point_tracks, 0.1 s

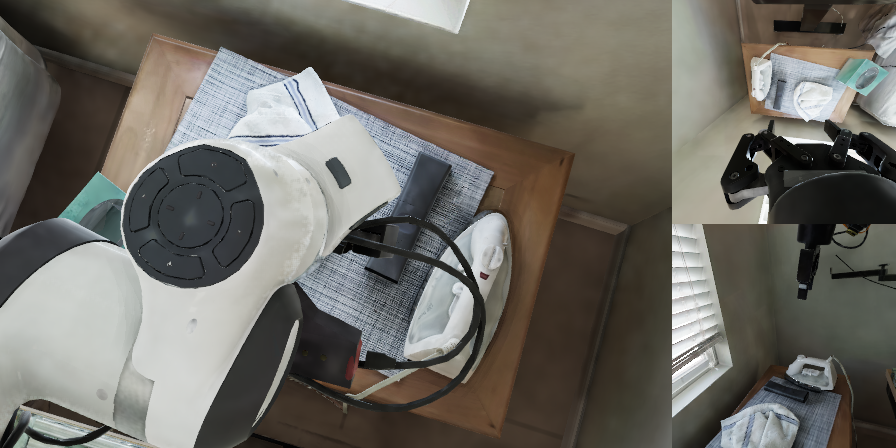R -16 0 724, 15 1 99, -97 -21 15, 87. Camera 1142, 0 -17 -98
0: (290.5, 222.2, 0.606)
1: (376.0, 236.9, 0.716)
2: (260.5, 211.6, 0.732)

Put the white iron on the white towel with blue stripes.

0: (302.5, 225.0, 0.615)
1: (384.2, 240.9, 0.726)
2: (270.1, 215.0, 0.742)
